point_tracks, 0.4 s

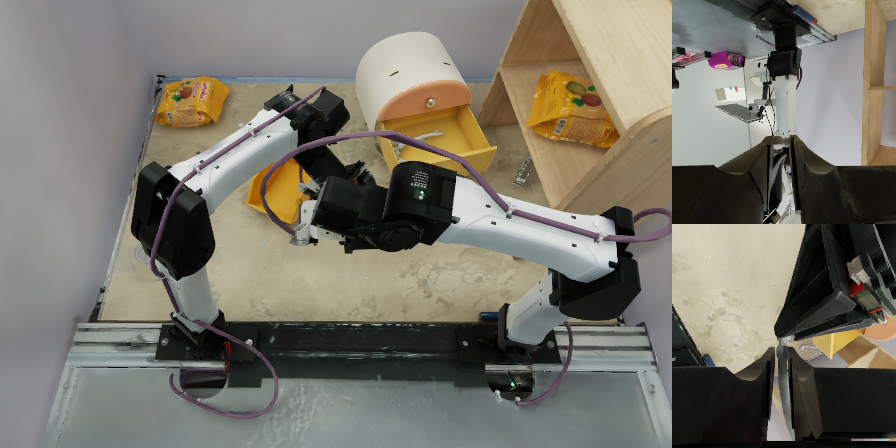R 80 -6 689, -12 -6 99, -2 -100 -6, 13. L 72 -18 725, 65 68 34, 60 -74 32, 18. Camera 879, -1 -46 -89
0: (404.5, 224.4, 0.570)
1: (384.2, 229.9, 0.690)
2: (384.1, 210.5, 0.688)
10: (332.3, 164.1, 0.684)
11: (383.1, 205.8, 0.731)
12: (370.8, 221.7, 0.719)

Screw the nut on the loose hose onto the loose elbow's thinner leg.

0: (405.5, 221.4, 0.569)
1: (384.4, 226.0, 0.688)
2: (385.1, 214.0, 0.688)
10: (332.5, 163.3, 0.684)
11: (380.0, 209.2, 0.729)
12: (373.5, 217.5, 0.722)
